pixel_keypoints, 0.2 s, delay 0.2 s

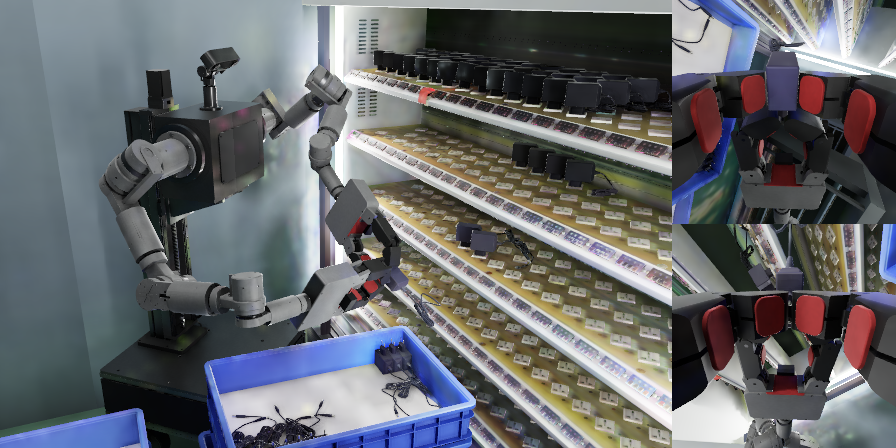R 128 141 1628, 70 -14 71, -43 71 56, 2. L 142 131 1660, 43 71 -56, 41 -70 -58, 10. Camera 1076, 0 -94 -34

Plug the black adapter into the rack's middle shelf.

R517595498554566489540594506 L532525499555570501551577497
